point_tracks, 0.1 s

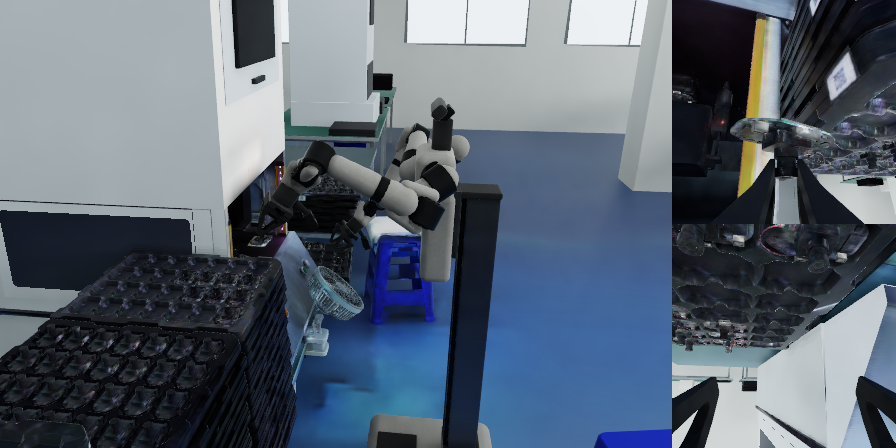R -8 80 2312, -72 68 14, 15 35 -93, 88. L -186 16 1473, -58 79 21, 12 34 -93, 13. Camera 782, 0 -94 -34
0: (356.4, 223.7, 2.296)
1: (332.1, 239.3, 2.362)
2: (336.2, 249.8, 2.262)
10: (288.4, 191.8, 1.448)
11: (261.3, 232.6, 1.458)
12: (261.2, 227.9, 1.489)

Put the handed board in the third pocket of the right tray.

0: (354.5, 221.4, 2.274)
1: (329.2, 237.8, 2.334)
2: (335.4, 248.4, 2.234)
10: (298.6, 191.1, 1.470)
11: (271.3, 229.4, 1.492)
12: (271.9, 226.7, 1.511)
